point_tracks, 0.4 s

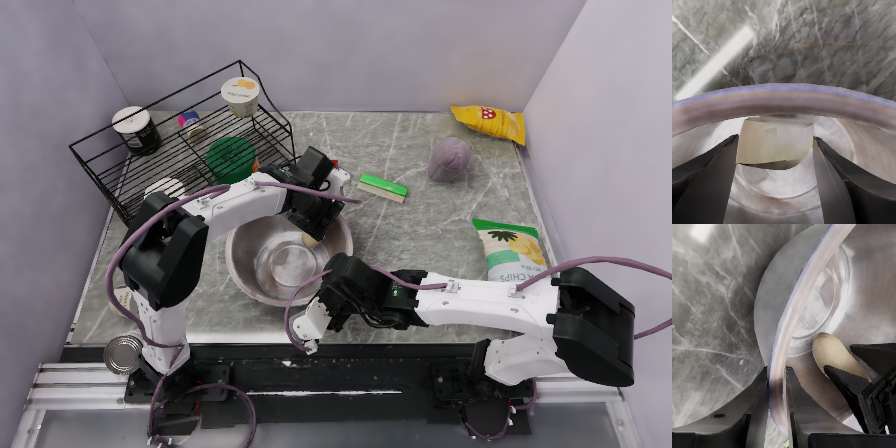R -23 135 803, -63 18 76, -53 -81 -24, 15. L -56 8 913, 25 20 95, 78 54 -32, 61. Camera 861, 2 -51 -86
0: (364.4, 285.6, 0.712)
1: (329.4, 295.7, 0.807)
2: (320.4, 282.7, 0.798)
10: (294.5, 216.1, 0.799)
11: (325.4, 236.8, 0.900)
12: (299.4, 218.0, 0.926)

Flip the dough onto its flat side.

0: (364.3, 285.6, 0.712)
1: (328.3, 294.3, 0.806)
2: (321.3, 284.3, 0.799)
10: (300.6, 210.6, 0.801)
11: (325.5, 238.7, 0.901)
12: (299.7, 219.7, 0.926)
